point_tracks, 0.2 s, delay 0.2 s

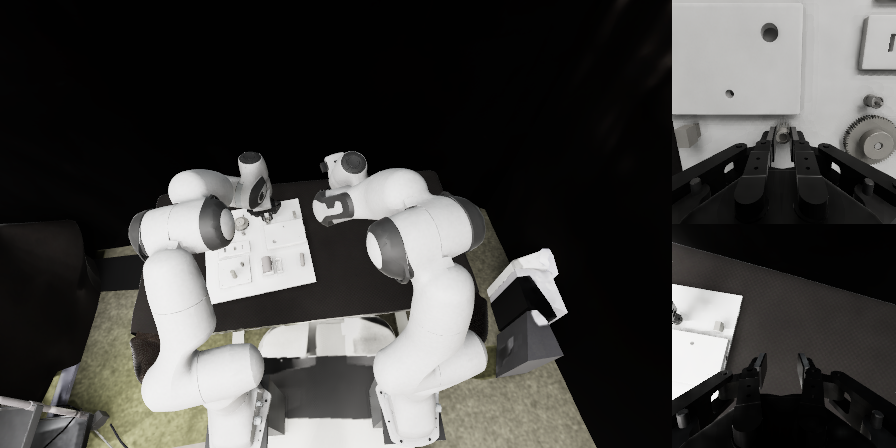R -3 -108 1287, -15 17 97, 92 -33 21, 34. L -269 -27 1406, 1 56 83, -97 19 -12, 15. Camera 1194, -1 -55 -83
0: (340.7, 184.4, 1.170)
1: (328.1, 196.2, 1.281)
2: (342.0, 191.5, 1.292)
10: (261.7, 198.2, 1.306)
11: (262.7, 218.0, 1.404)
12: (271.6, 216.3, 1.408)

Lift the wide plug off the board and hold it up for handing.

0: (340.7, 184.5, 1.170)
1: (328.1, 196.2, 1.281)
2: (341.9, 191.6, 1.292)
10: (260.9, 195.9, 1.293)
11: (263.8, 215.7, 1.392)
12: (269.0, 214.7, 1.394)
